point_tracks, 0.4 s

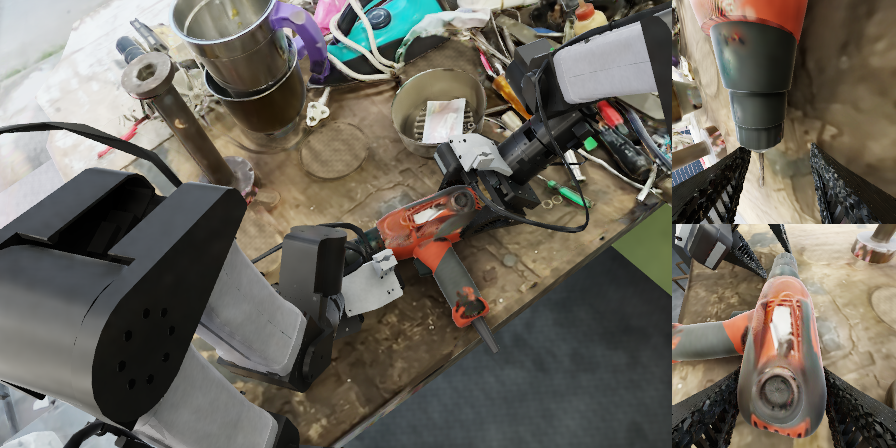R 160 -18 711, -60 58 55, -31 -80 52, 69. L -9 75 715, 10 -17 98, 40 91 11, 57. Camera 677, -22 -47 -86
0: (529.4, 150.6, 0.645)
1: (471.7, 237.9, 0.689)
2: (443.3, 184.8, 0.734)
10: (316.1, 309.5, 0.597)
11: (340.4, 306.6, 0.719)
12: (317.2, 253.9, 0.710)

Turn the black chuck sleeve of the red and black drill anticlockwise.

0: (529.4, 150.6, 0.645)
1: (469.6, 233.8, 0.692)
2: (445.3, 188.5, 0.731)
10: (323.1, 294.0, 0.601)
11: (342.3, 287.1, 0.725)
12: (320.4, 233.8, 0.709)
